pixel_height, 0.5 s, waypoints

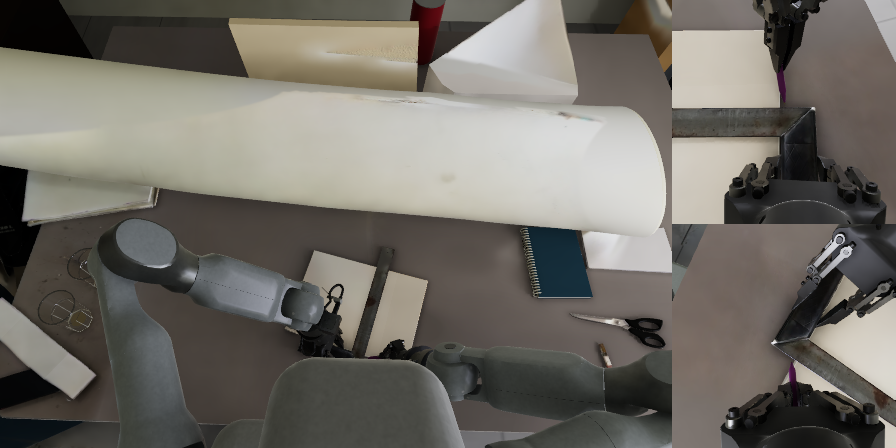R 107 1159 229, -35 90 24, -24 -34 91, 8. L 4 1187 241, 31 94 -16, -34 -4 -94, 41. Camera 1209, 0 89 46, 100 0 0

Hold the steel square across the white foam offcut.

R383356071500501500492 L339355022500500500459
